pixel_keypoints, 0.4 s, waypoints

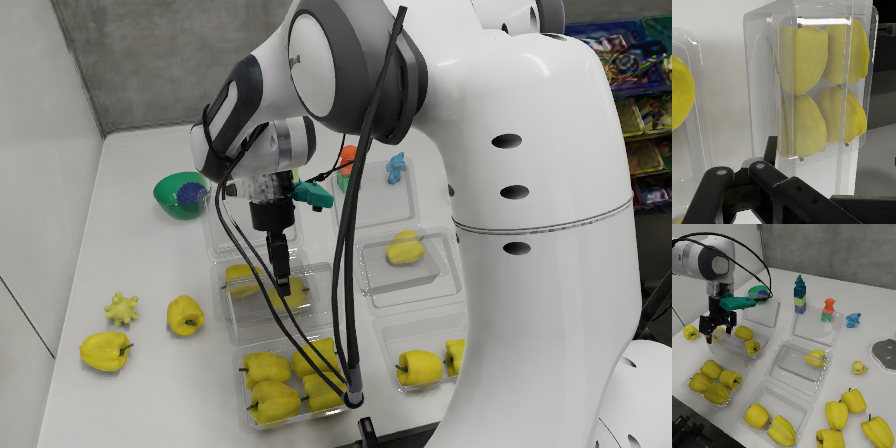R -96 114 876, 10 96 25, 19 23 -95, 85. Camera 860, 0 -75 -66

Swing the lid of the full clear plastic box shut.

R440507476446587483452622475
